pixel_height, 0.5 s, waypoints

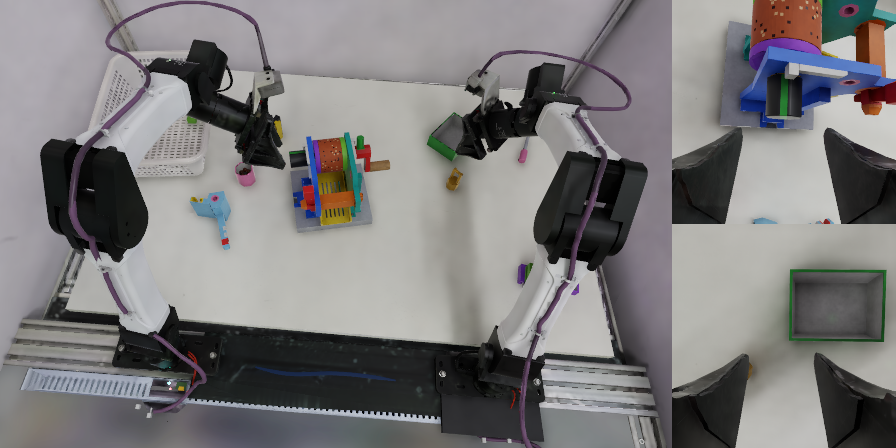R 306 731 593, -56 68 48, 67 1 75, 55. L -103 654 502, 85 53 0, 18 -29 -94, 67. Camera 829, 1 89 46, 100 -1 0

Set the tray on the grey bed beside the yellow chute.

R466143082498500495501 L279151175500500500501
